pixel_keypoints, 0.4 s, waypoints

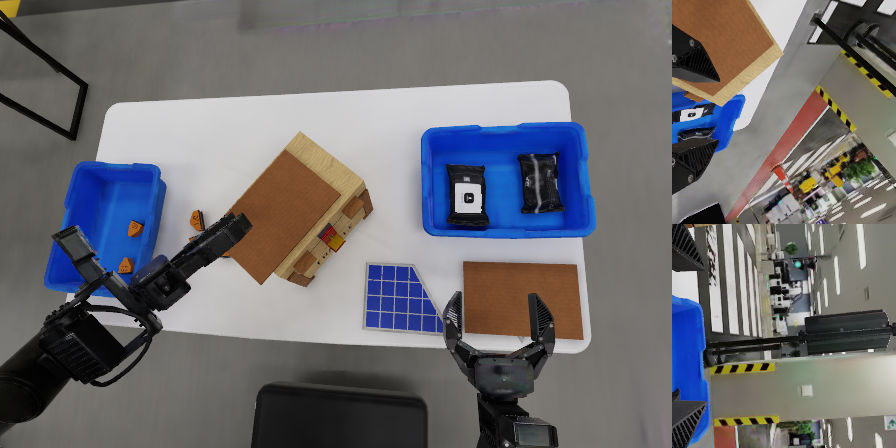R 242 88 592, 3 -98 17, 99 1 -11, 103. L -148 -3 584, 69 -61 38, 50 3 -86, 51. Camera 855, -17 -24 -96

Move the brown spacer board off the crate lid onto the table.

L335655637388566623391577613
